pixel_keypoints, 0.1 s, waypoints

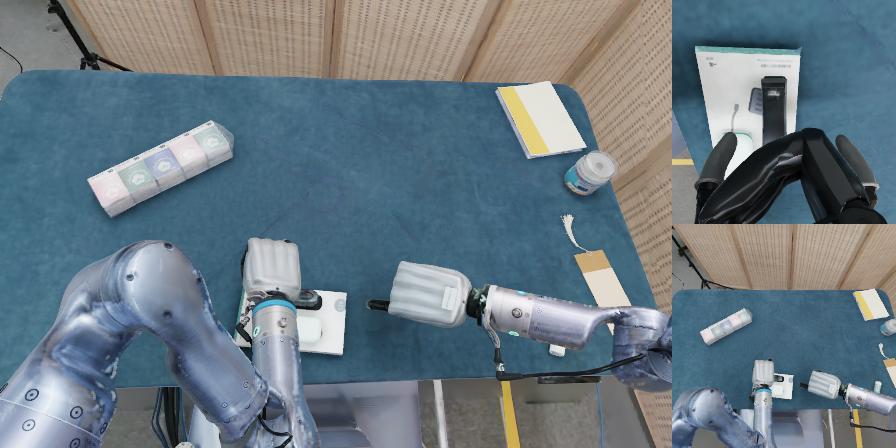R 111 132 649, -9 51 85, -99 -10 -4, 85, tips -32 82 126, -41 156 131, -40 74 83, -54 73 72, -70 70 65. L -102 99 665, 6 42 90, 4 -91 42, 84, tips 23 79 129, 34 154 134, 38 77 89, 45 79 65, 59 73 55. Camera 748, 8 -42 -91

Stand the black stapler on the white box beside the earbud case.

R589577499601625500534615500t500501500i500499500 L422551498442542501436637498t500500500i500500500
